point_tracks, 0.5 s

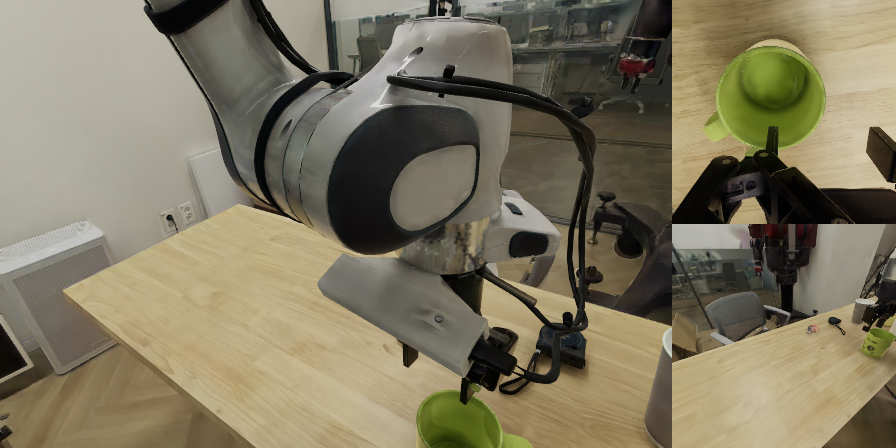R 112 167 414, 10 87 48, -70 -28 65, 64. Camera 469, -9 -88 -46
0: (441.2, 289.6, 0.356)
1: (473.6, 397.2, 0.386)
2: (406.3, 355.8, 0.441)

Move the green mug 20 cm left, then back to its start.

0: (429.1, 247.4, 0.324)
1: (474.1, 376.2, 0.346)
2: (385.1, 324.8, 0.414)
